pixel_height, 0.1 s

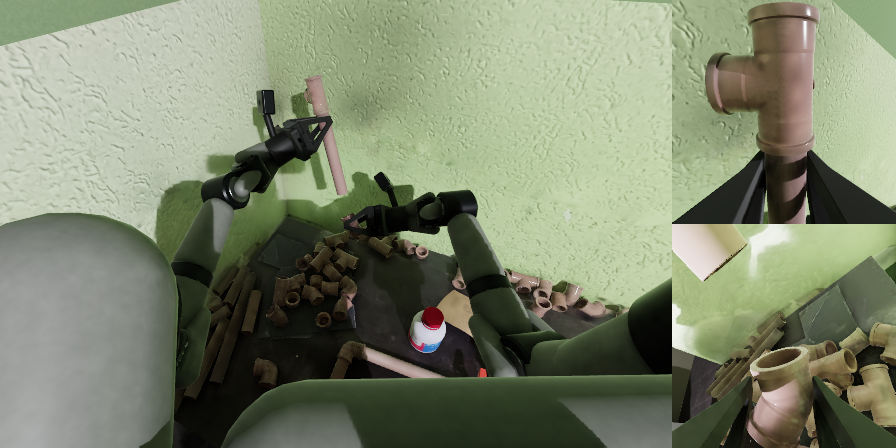R 32 512 502, -91 37 20, 41 68 61, 41. L -28 293 590, 78 -24 57, 48 -34 -81, 25. Base. Camera 694, -1 71 70, 100 1 0

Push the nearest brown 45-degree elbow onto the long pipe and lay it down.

R352221191501500500459 L325121401501501501475 B500500500
